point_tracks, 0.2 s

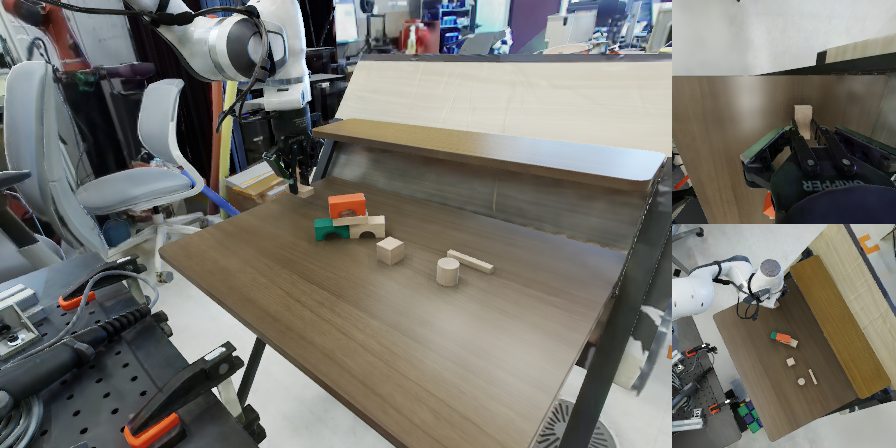R -77 -80 786, 7 88 47, 69 -38 61, 28. Camera 323, -8 -89 -45
0: (292.0, 128.8, 0.730)
1: (290.6, 189.5, 0.772)
2: (307.7, 182.2, 0.801)

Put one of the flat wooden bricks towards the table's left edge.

0: (295.4, 139.2, 0.751)
1: (298.8, 196.0, 0.799)
2: (306.2, 193.1, 0.810)
